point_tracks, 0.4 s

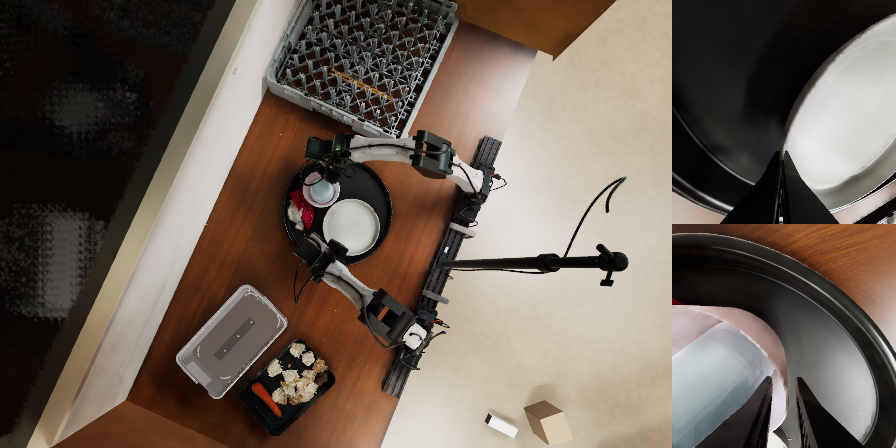R -12 -155 1483, -13 26 96, 64 -72 28, 18. L 3 87 1481, 19 -19 96, 50 -83 -26, 2. Camera 1511, 0 -9 -100
0: (337.1, 161.3, 1.368)
1: (328.4, 180.1, 1.477)
2: (336.0, 171.9, 1.488)
10: (329.0, 260.9, 1.365)
11: (338.5, 248.1, 1.478)
12: (335.1, 253.8, 1.483)

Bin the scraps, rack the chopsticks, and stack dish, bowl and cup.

0: (337.7, 161.4, 1.370)
1: (329.2, 180.1, 1.480)
2: (336.9, 171.9, 1.491)
10: (329.0, 260.9, 1.365)
11: (338.3, 248.5, 1.478)
12: (335.3, 253.5, 1.483)
